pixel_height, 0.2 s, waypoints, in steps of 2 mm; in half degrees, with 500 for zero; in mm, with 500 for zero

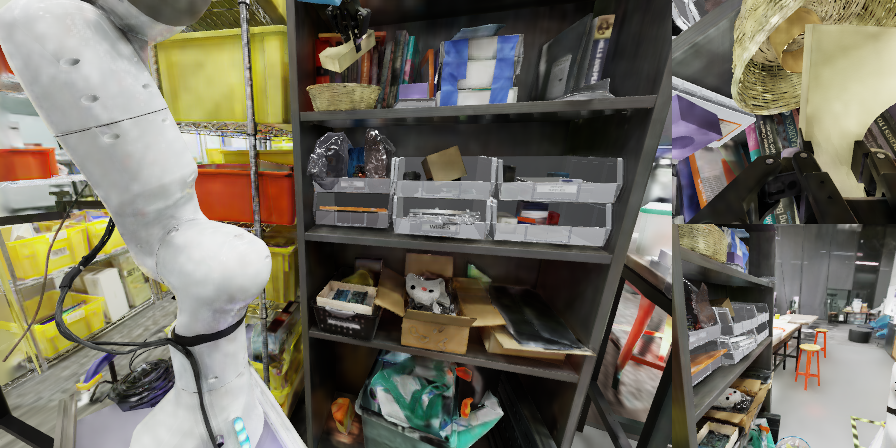R 49 -261 850, 23 72 65, -70 -34 63, 30. Camera 672, 0 28 96, 100 1 0

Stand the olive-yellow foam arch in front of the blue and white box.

R368043467498490474486
